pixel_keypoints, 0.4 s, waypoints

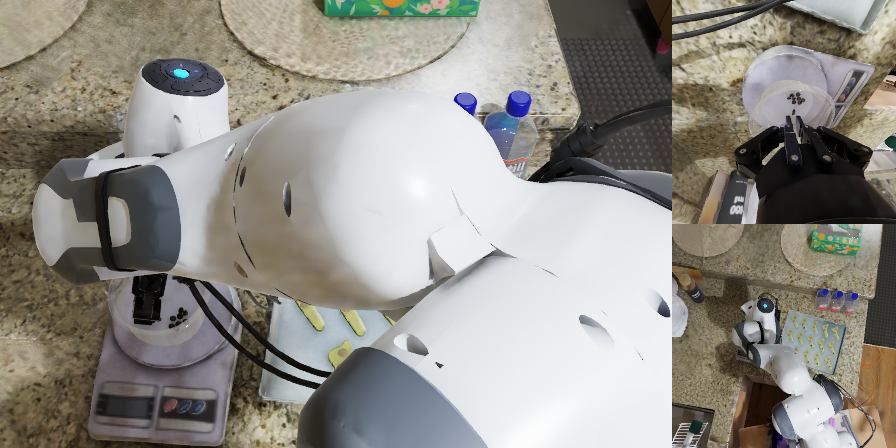R -224 99 862, -28 65 71, 8 75 -65, 13. Camera 812, 2 -60 -80

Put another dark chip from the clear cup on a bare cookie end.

R321543509312614511309654508
